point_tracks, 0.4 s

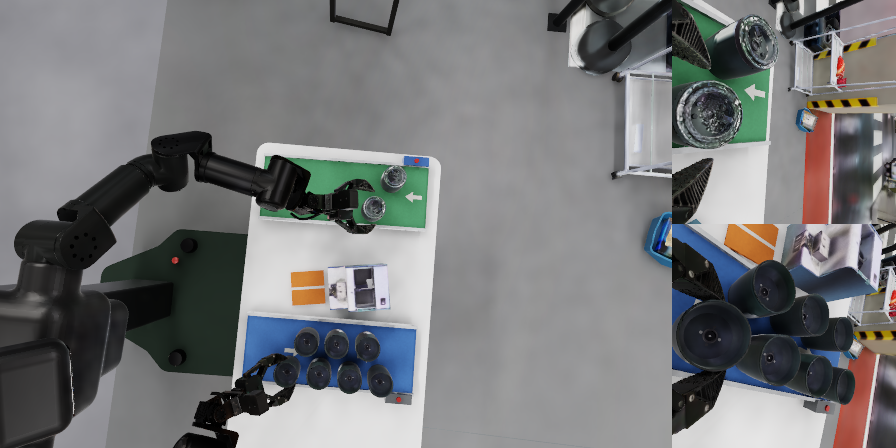R -127 418 1150, 69 -14 71, 28 96 -8, 69. L 126 -47 1190, 82 3 57, 3 100 -8, 94. Camera 1283, -1 -8 -100
0: (256.8, 388.7, 1.064)
1: (287.4, 355.2, 1.153)
2: (295.7, 386.0, 1.147)
10: (345.9, 206.2, 1.122)
11: (379.6, 227.5, 1.185)
12: (378.2, 189.1, 1.194)

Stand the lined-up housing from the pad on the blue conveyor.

0: (259.7, 387.8, 1.070)
1: (289.0, 350.5, 1.160)
2: (299.3, 389.9, 1.151)
10: (346.2, 206.1, 1.121)
11: (379.5, 217.0, 1.187)
12: (378.8, 199.1, 1.191)
